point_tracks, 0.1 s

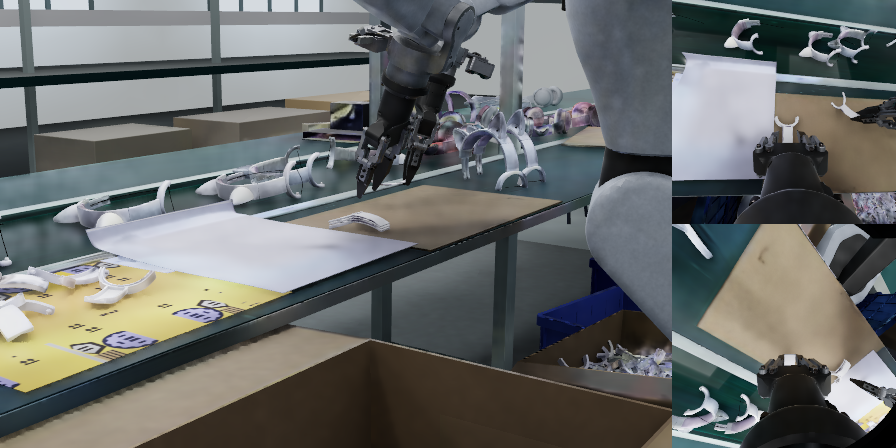R 125 -79 1656, -27 96 4, 11 8 -99, 26. L 50 -56 1459, -27 82 51, 55 -30 78, 43. Camera 323, 0 -98 -21
0: (426.2, 112.1, 1.650)
1: (405.1, 178.3, 1.679)
2: (410.0, 179.0, 1.633)
10: (391.8, 119.6, 1.399)
11: (379.1, 182.5, 1.484)
12: (357.4, 193.5, 1.435)

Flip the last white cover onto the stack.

0: (421.4, 100.0, 1.639)
1: (399.6, 166.9, 1.644)
2: (403.0, 164.1, 1.610)
10: (386.5, 108.3, 1.371)
11: (376.3, 167.6, 1.465)
12: (354.3, 183.0, 1.417)
